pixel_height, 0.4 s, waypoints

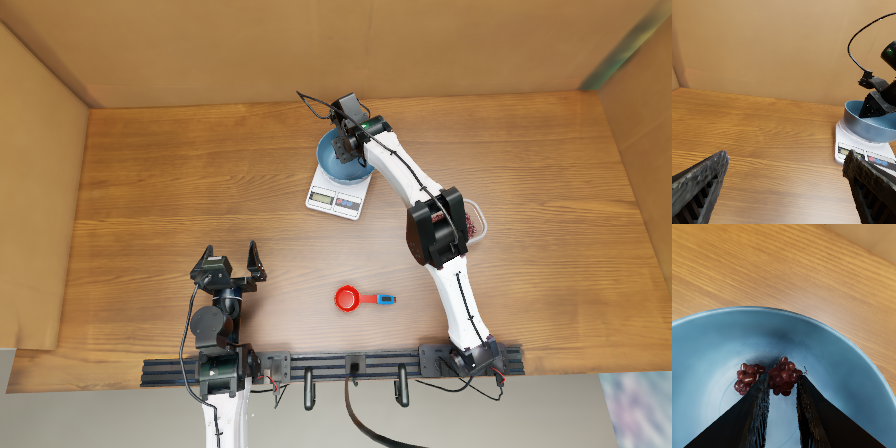R 20 828 522, -11 88 46, 88 -12 46, 18. L -239 723 204, -5 9 99, 99 -10 6, 89. Camera 908, -2 94 34, 100 2 0

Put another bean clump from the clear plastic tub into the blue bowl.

R349146081500500501527 L231249185500500500500
